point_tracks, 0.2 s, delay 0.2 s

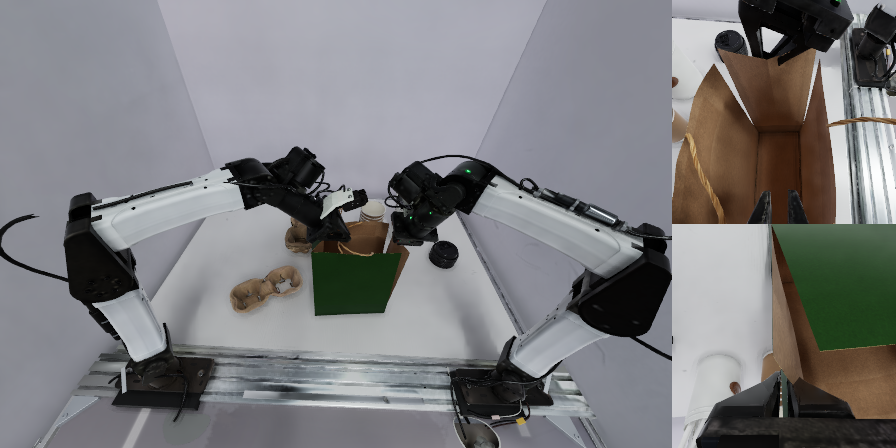R 161 44 619, -18 43 88, -98 -9 -16, 4. L 22 27 566, 72 48 50, 6 67 -74, 10. Camera 696, 3 -74 -67
0: (422.5, 220.0, 0.513)
1: (403.6, 241.5, 0.620)
2: (394.8, 240.7, 0.617)
10: (305.3, 209.2, 0.507)
11: (346.1, 240.3, 0.555)
12: (344.9, 231.2, 0.578)

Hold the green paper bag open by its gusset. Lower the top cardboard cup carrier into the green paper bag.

0: (422.6, 220.1, 0.512)
1: (403.4, 241.4, 0.620)
2: (395.0, 240.7, 0.617)
10: (308.5, 196.4, 0.527)
11: (348.4, 226.2, 0.576)
12: (347.0, 218.2, 0.598)
